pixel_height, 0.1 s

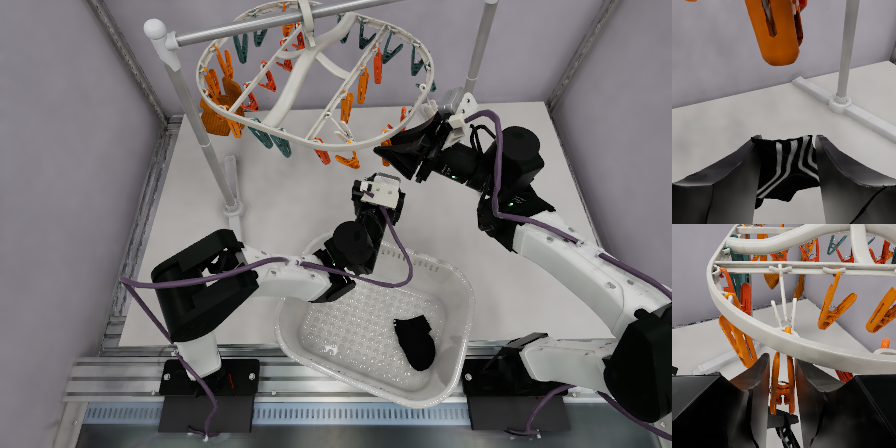R 63 505 439, -89 -15 44, 45 -5 89, 15. L 69 625 450, 31 -16 94, 95 4 -30, 40. Camera 856, -4 87 49, 100 4 0

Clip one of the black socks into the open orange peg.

R384147344510498500485 L386174250503502496490
